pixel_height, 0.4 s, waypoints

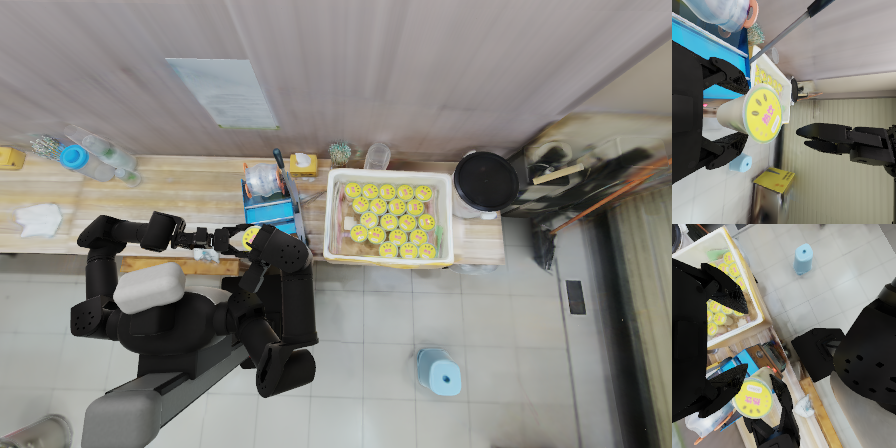R -181 907 100, 0 100 0, -89 0 45, 92. L -286 984 158, 95 31 4, 4 0 -100, 68. Camera 1456, -1 98 22, 100 1 0

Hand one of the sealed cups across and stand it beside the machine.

R285254549500500500501 L228222459499485501485
